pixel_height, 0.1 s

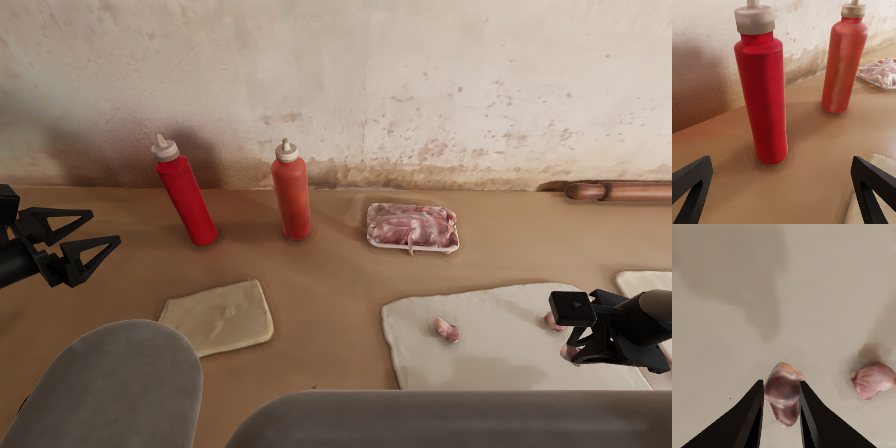R 368 499 213, -25 97 5, 17 0 99, 22. L -384 389 367, 60 21 77, 78 1 -62, 89. Base. Camera 573, 0 72 70, 100 0 0

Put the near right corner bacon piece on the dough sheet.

R586363074501498501495 L098229184500500500499 B500500500
